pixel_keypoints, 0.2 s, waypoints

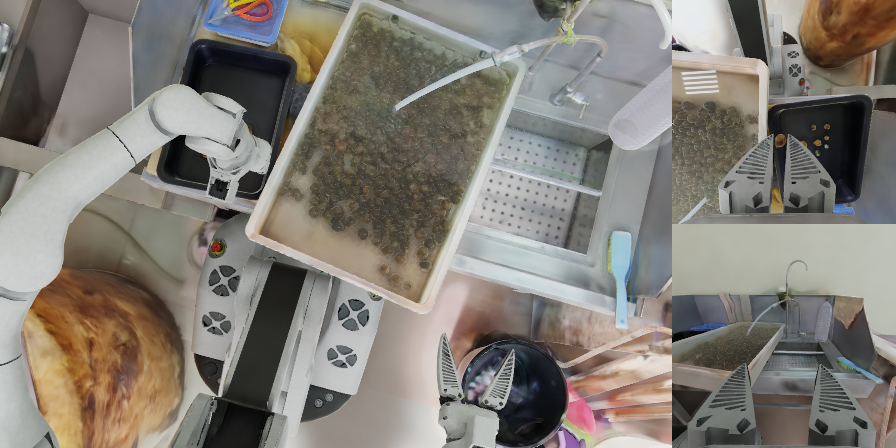R 265 232 1128, 21 -85 48, 97 23 0, 119. L -167 -117 1213, 3 7 100, -95 -32 5, 21. Camera 1400, 0 -11 -99

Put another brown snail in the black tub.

R633778500603669500677697500 L395389547400403542415412542
